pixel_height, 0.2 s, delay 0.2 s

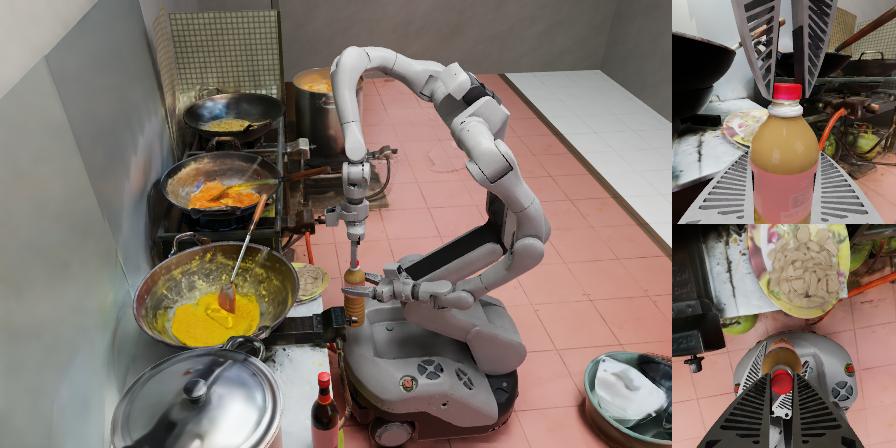R 61 1224 1569, 1 100 0, 7 0 100, 28. L 53 1322 1573, -85 24 47, 48 0 87, 83. Camera 1382, 0 56 83, 100 0 0

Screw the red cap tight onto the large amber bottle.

R354262154500544499498 L351283060500500500460
